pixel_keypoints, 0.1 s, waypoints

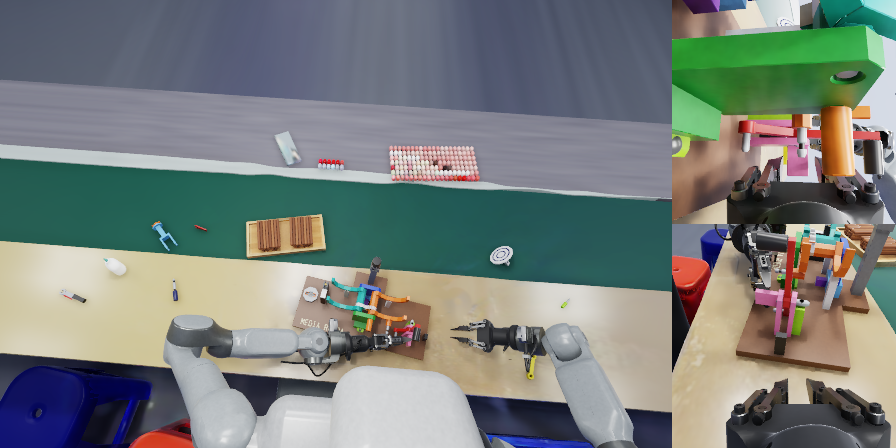R 365 341 1168, -74 13 66, 13 -93 34, 23. L 213 355 1144, 99 -3 13, 10 -43 -90, 38. Camera 1256, 1 -45 -90

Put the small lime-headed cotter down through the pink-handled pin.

R662666501626677509625652510 L531677500572670496567676503
